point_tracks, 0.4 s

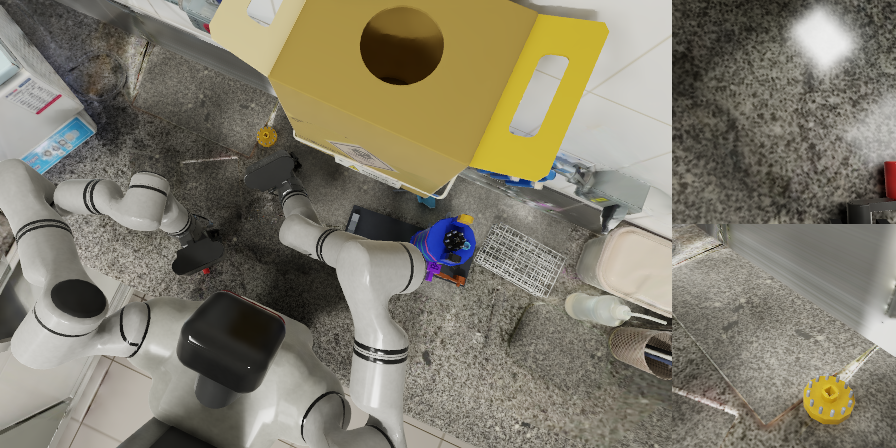R -140 -155 915, -29 -55 78, 89 -46 0, 41. L -308 58 917, -1 32 95, -90 42 -15, 27. Camera 933, 0 -11 -99
0: (287.8, 183.2, 0.821)
1: (267.2, 165.8, 0.915)
2: (289.7, 154.2, 0.915)
10: (192.1, 233.4, 0.803)
11: (200.2, 252.0, 0.913)
12: (218.5, 243.7, 0.920)

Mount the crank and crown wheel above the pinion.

0: (286.5, 182.2, 0.833)
1: (266.0, 164.4, 0.925)
2: (288.3, 153.8, 0.927)
10: (192.2, 233.3, 0.803)
11: (200.1, 251.9, 0.913)
12: (218.6, 243.6, 0.921)
